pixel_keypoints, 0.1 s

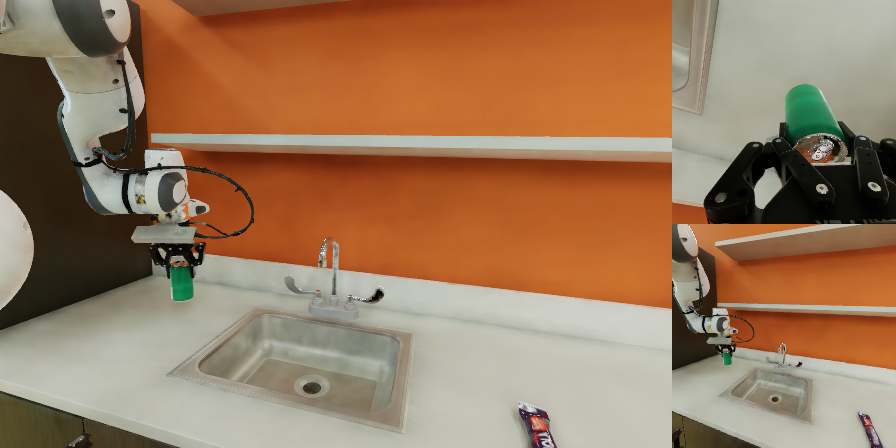R -427 140 907, -6 91 40, -99 -1 -14, 58. Camera 538, 3 -99 -16

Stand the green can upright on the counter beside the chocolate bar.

R341517504355574501340574508
